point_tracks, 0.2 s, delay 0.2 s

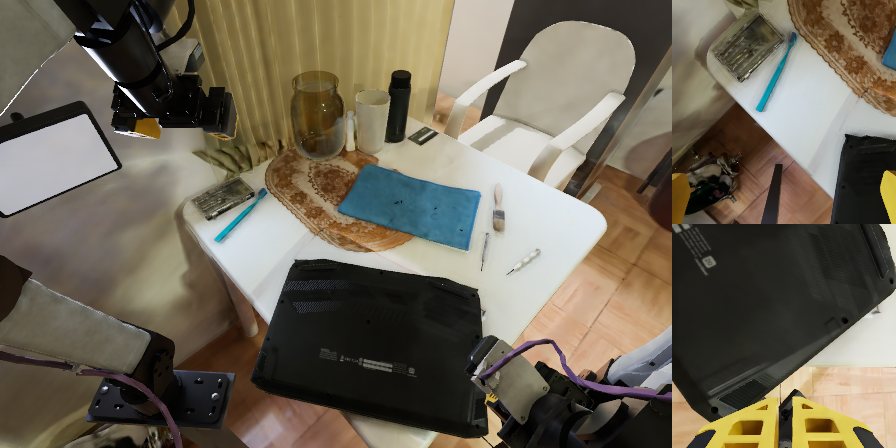R 218 221 468, -17 9 98, 69 -70 18, 3. L -212 -135 509, 3 27 96, 100 2 -4, 93. Camera 592, -3 -67 -74
0: (575.2, 435.3, 0.350)
1: (494.7, 397.1, 0.466)
2: (505.0, 383.6, 0.470)
10: (142.7, 74.2, 0.393)
11: (227.8, 131.1, 0.506)
12: (151.0, 130.1, 0.511)

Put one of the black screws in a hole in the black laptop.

0: (577.5, 461.0, 0.344)
1: (488.3, 415.4, 0.457)
2: (497.4, 402.7, 0.462)
10: (142.5, 74.2, 0.393)
11: (227.8, 131.2, 0.506)
12: (150.9, 130.1, 0.511)
